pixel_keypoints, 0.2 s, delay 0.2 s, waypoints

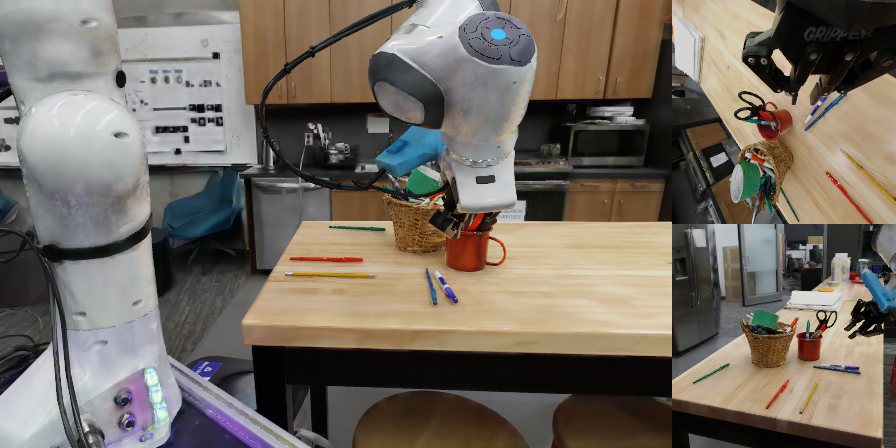R 198 2 673, 14 51 85, -70 66 -28, 30. Camera 306, -2 -96 -26

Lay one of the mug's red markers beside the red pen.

R619383597627448572627482544
